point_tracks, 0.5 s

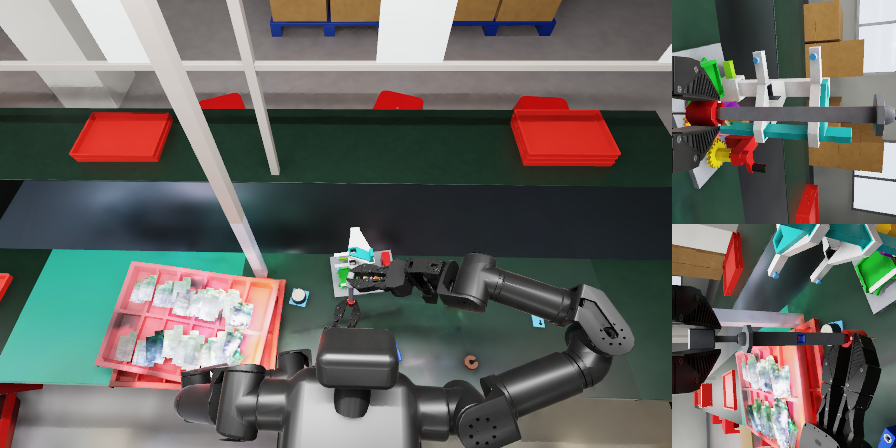R 49 152 1056, -81 7 58, -30 81 -51, 20. L 48 263 1220, 30 -65 70, 95 23 -19, 24. Camera 1319, -2 -53 -85
0: (391.3, 278.3, 0.986)
1: (355.3, 271.4, 1.066)
2: (351.4, 283.8, 1.046)
10: (340.0, 335.7, 1.136)
11: (357.0, 306.1, 1.216)
12: (344.2, 302.4, 1.224)

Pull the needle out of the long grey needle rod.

0: (391.4, 278.4, 0.986)
1: (354.4, 274.6, 1.061)
2: (352.5, 280.8, 1.051)
10: (331.4, 332.0, 1.142)
11: (352.8, 305.4, 1.216)
12: (347.5, 302.5, 1.222)
